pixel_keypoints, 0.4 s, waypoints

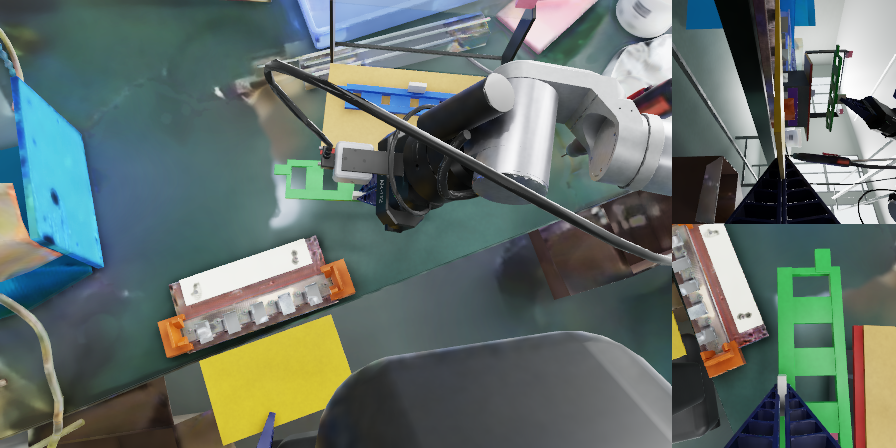R 36 -39 772, -52 17 84, 4 -97 22, 6. L -98 289 850, 18 -96 23, 0 -24 -97, 3. Camera 919, 0 -24 -97

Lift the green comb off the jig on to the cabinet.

R630360521568406521570385519 L419892500436795503437793498
